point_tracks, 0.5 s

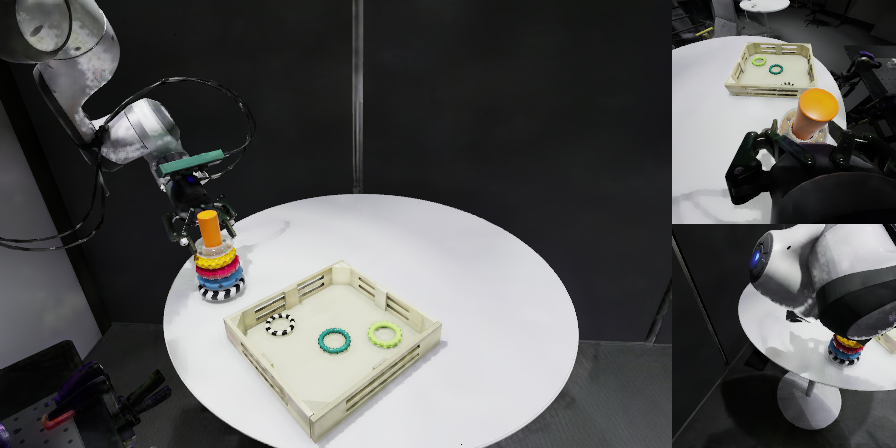R -258 47 849, 52 83 -18, -74 34 -58, 87. Camera 568, -2 -87 -49
0: (190.3, 199.8, 0.871)
1: (238.0, 236.8, 0.881)
2: (192.2, 255.3, 0.818)

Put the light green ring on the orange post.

0: (181.4, 168.1, 0.842)
1: (230.3, 207.2, 0.851)
2: (181.8, 223.4, 0.788)
